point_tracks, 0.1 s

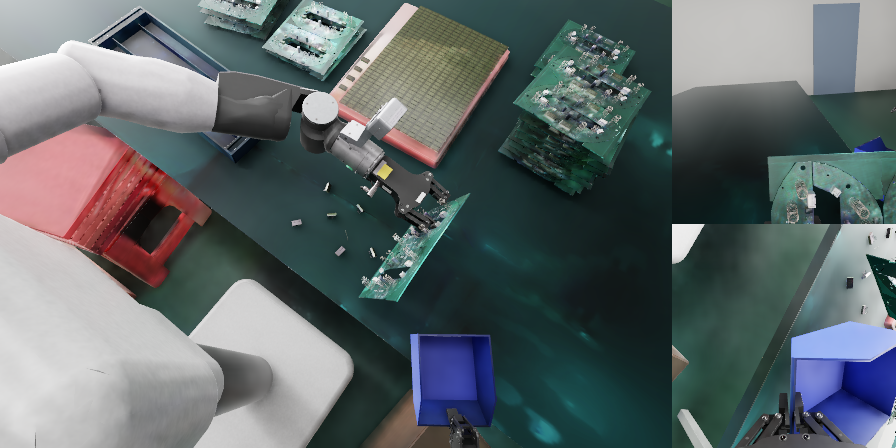R 175 291 558, 2 -36 93, 0 -93 -36, 4. L 175 -13 615, 79 61 -6, -60 75 -28, 37. Camera 701, 0 -37 -93
0: (480.4, 502.8, 0.447)
1: (452.0, 424.0, 0.563)
2: (453.8, 412.1, 0.554)
10: (384.2, 172.1, 0.623)
11: (432.8, 228.9, 0.608)
12: (451.0, 203.1, 0.623)

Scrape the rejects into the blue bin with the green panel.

0: (477.6, 507.5, 0.444)
1: (447.1, 427.3, 0.560)
2: (448.0, 417.2, 0.553)
10: (387.0, 181.1, 0.634)
11: (442.4, 227.1, 0.620)
12: (448.4, 218.1, 0.626)
